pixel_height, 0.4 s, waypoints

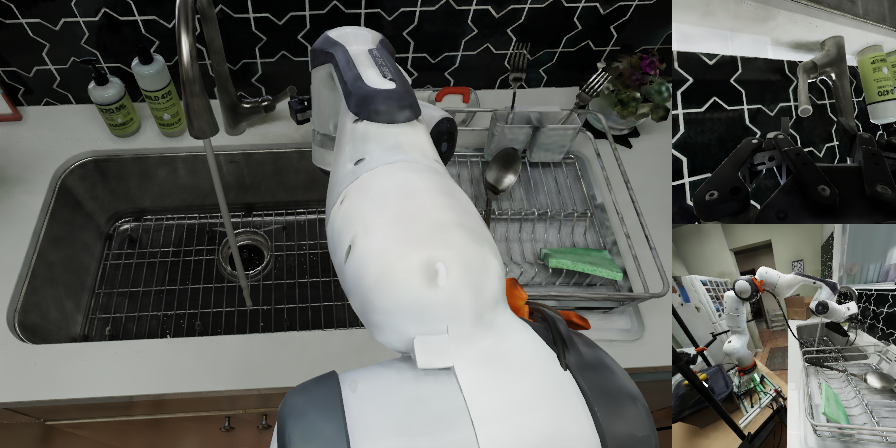R -48 593 631, -52 46 72, -84 -16 -51, 50. Camera 1009, 0 85 53, 100 0 0

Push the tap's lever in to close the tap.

R306097408500501499500
